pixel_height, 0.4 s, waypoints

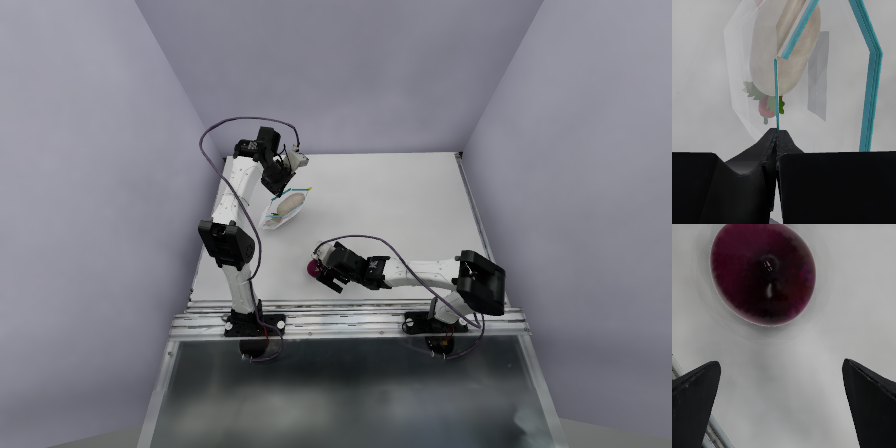R -20 869 317, -55 72 42, 46 -16 87, 86. L -212 736 551, 19 94 28, 70 7 -71, 1. Camera 951, -2 87 50, 100 2 0

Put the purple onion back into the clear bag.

R335271086492509520501 L279194212499500500499
